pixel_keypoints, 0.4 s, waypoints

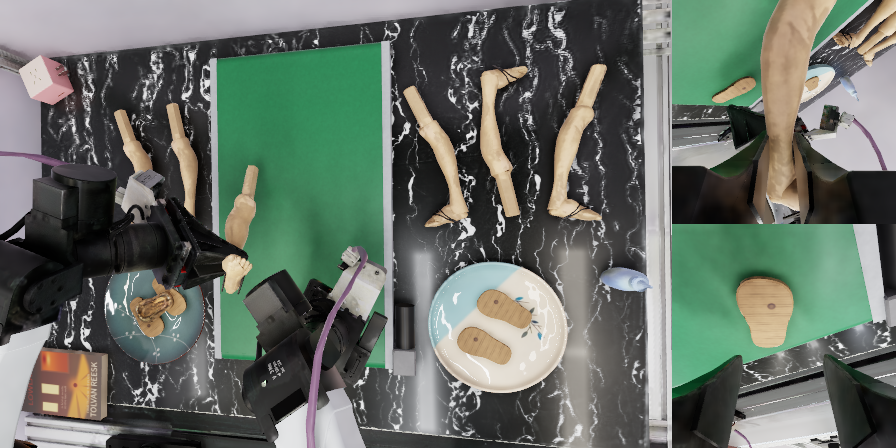R -5 179 628, 22 2 97, 87 44 -21, 67. L -141 45 552, 69 -7 72, 49 -69 -53, 20. Camera 705, -20 1 -98

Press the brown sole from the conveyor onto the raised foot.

R479688546475636535521673541 L306570500399542510395557491
